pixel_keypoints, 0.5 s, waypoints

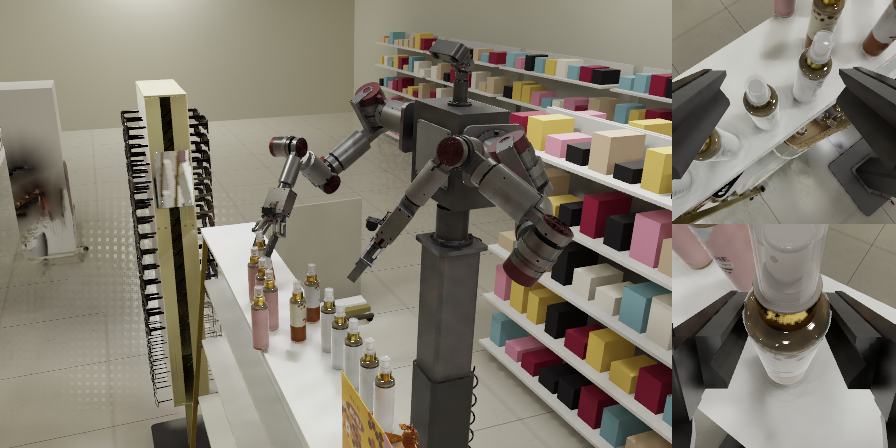R -218 82 1928, -30 91 -28, -79 -7 61, 40. L 46 106 1484, -54 72 43, 27 -33 90, 59. Camera 848, 0 -94 -34

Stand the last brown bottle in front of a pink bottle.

R481504428467563432461560419 L551513500524558502516581498
